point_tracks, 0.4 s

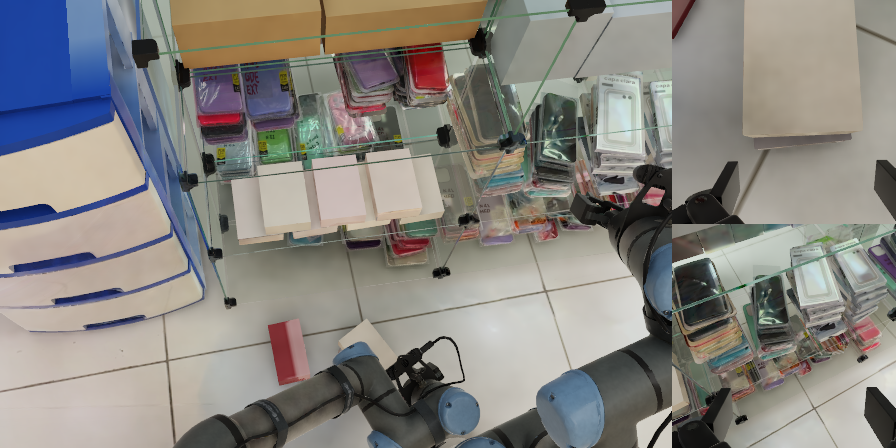R 410 -24 964, 17 -30 94, 96 28 -8, 88. L 133 348 1436, -27 8 96, 79 -55 26, 88. Camera 1527, 4 -39 -92
0: (639.9, 232.7, 0.851)
1: (581.5, 196.9, 0.968)
2: (654.8, 217.7, 0.960)
10: (418.6, 394.5, 1.320)
11: (416.2, 369.9, 1.450)
12: (377.9, 400.3, 1.422)

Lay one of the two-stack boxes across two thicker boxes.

0: (640.1, 232.8, 0.851)
1: (581.7, 196.9, 0.968)
2: (655.0, 217.8, 0.959)
10: (414.3, 394.0, 1.344)
11: (410.3, 366.7, 1.472)
12: (372.5, 396.6, 1.444)
